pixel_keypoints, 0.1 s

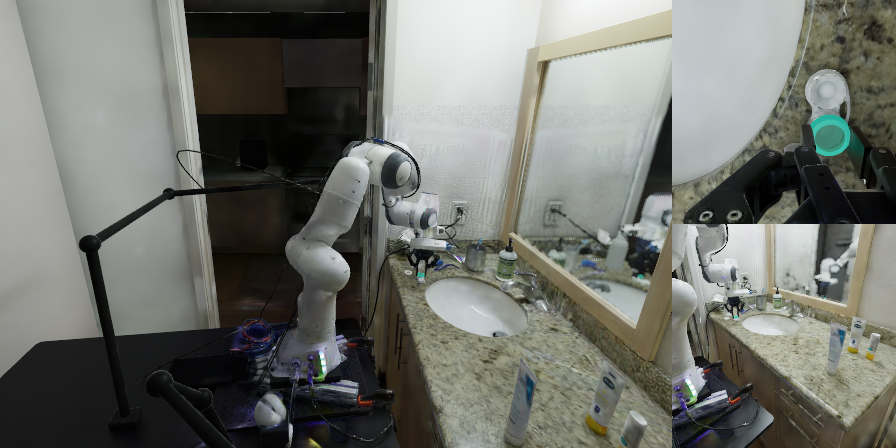R 360 207 1465, -1 95 31, -98 -8 19, 30. Camera 704, 0 -95 -33

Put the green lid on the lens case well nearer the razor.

R588535504588575507583574503
